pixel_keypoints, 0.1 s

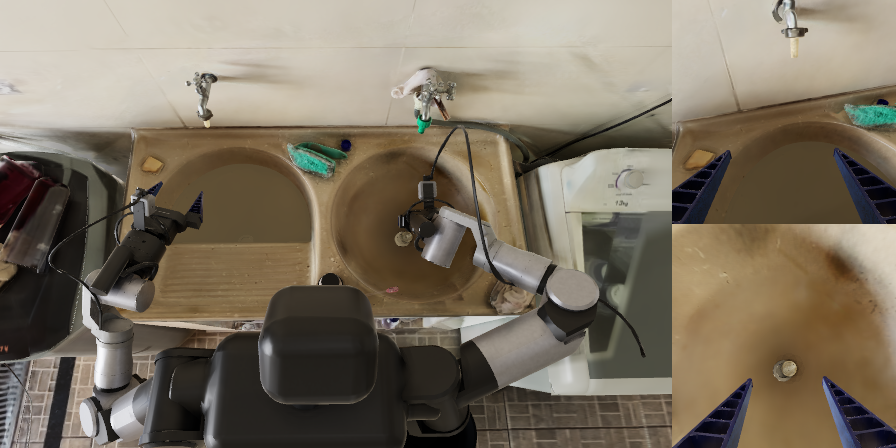R 231 -24 1169, -3 -24 97, 100 -3 3, 70. L -377 -83 1007, 24 -80 55, 97 23 -8, 103. Camera 1128, 1 -30 -95

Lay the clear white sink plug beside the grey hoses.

R589510525566495524593496522
